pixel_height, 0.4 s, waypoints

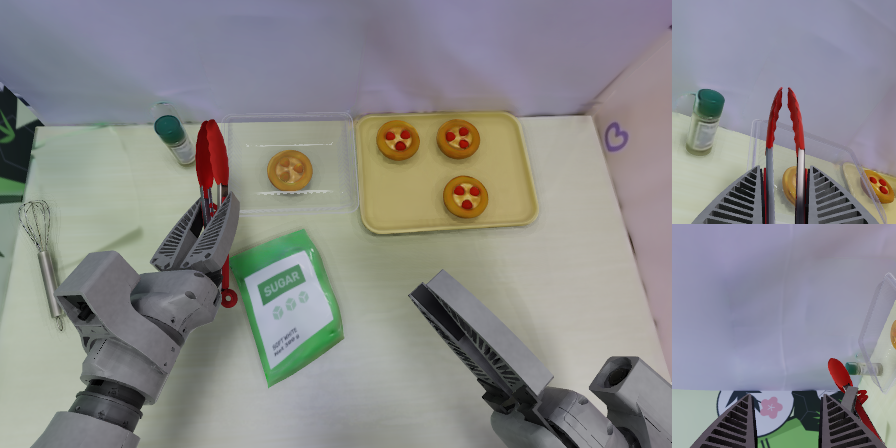R 111 361 50, -66 0 75, 0 100 0, 53. L -125 502 181, 21 39 90, 90 -45 -2, 36. Camera 625, 6 95 30, 100 -6 0

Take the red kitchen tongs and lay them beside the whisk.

R435296265500500500501 L121209127497484539464
